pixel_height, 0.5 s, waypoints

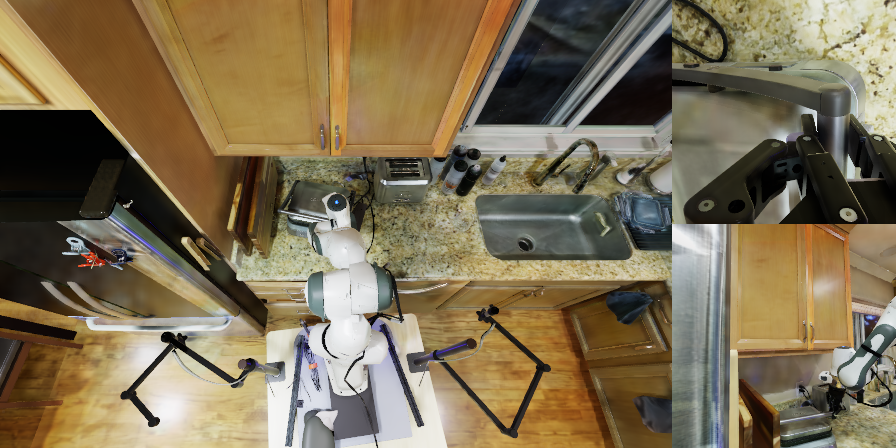R 16 1253 662, 4 96 27, -29 27 -92, 21. Camera 1436, 0 89 47, 100 0 0

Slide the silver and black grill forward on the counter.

R336231200497516499479
